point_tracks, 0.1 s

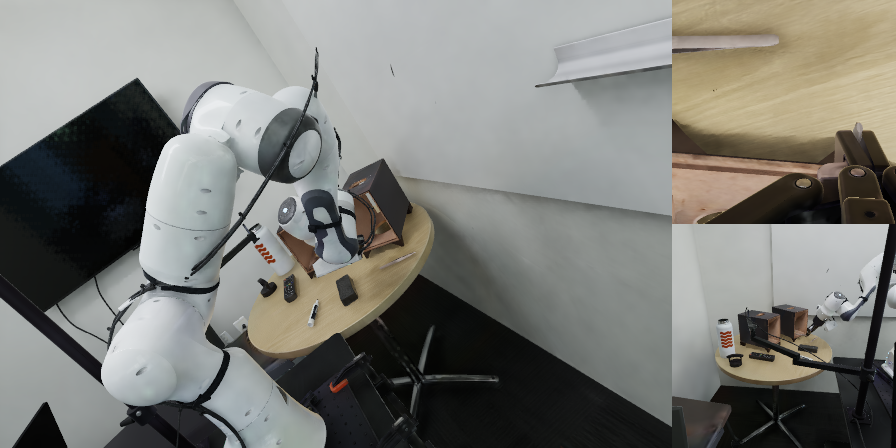R 67 94 1158, 54 37 76, -83 41 39, 4. Camera 579, -54 -77 -34
0: (337.1, 241.9, 1.067)
1: (361.4, 253.5, 1.154)
2: (354.8, 256.4, 1.163)

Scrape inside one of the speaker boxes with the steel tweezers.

0: (338.6, 250.0, 1.078)
1: (361.6, 259.2, 1.169)
2: (356.1, 261.5, 1.177)
